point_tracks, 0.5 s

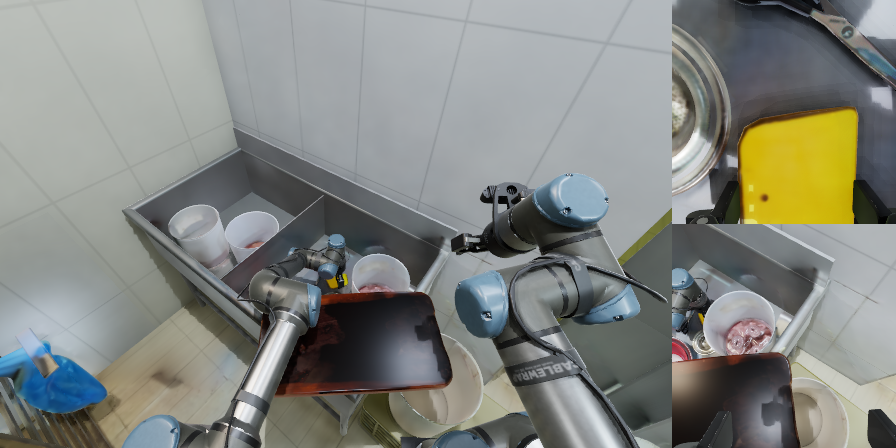R 324 63 698, 4 30 95, 100 3 -5, 88. L 10 289 1547, 1 69 72, -26 -70 67, 74. Camera 1323, 0 -70 -72
0: (503.3, 238.5, 0.583)
1: (453.9, 250.9, 0.700)
2: (502.1, 252.4, 0.695)
10: (337.9, 267.1, 1.461)
11: (335.5, 273.6, 1.579)
12: (340.4, 288.9, 1.516)

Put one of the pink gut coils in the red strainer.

10: (337.8, 267.4, 1.461)
11: (335.1, 273.0, 1.584)
12: (340.7, 290.4, 1.512)
